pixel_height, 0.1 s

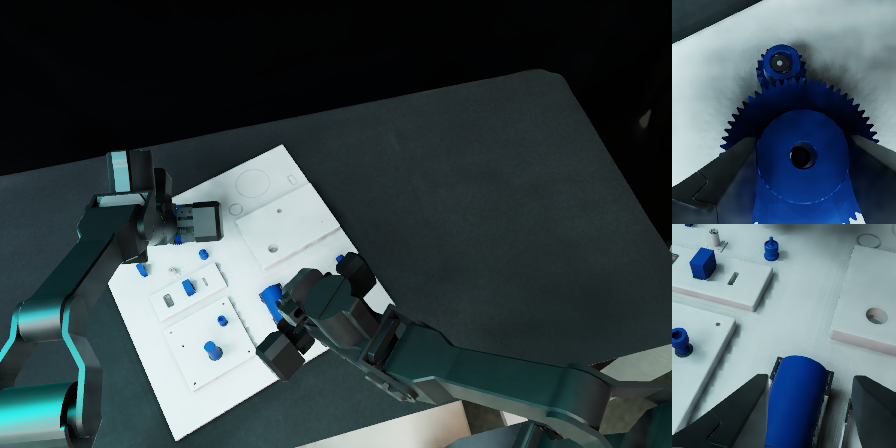R -76 703 266, -62 55 56, 67 -1 75, 30. L -283 762 419, -3 86 50, 100 -1 7, 29. Camera 807, -1 88 48, 100 2 0

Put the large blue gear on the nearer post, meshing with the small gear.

R290298104500500500499 L175226040500500500489
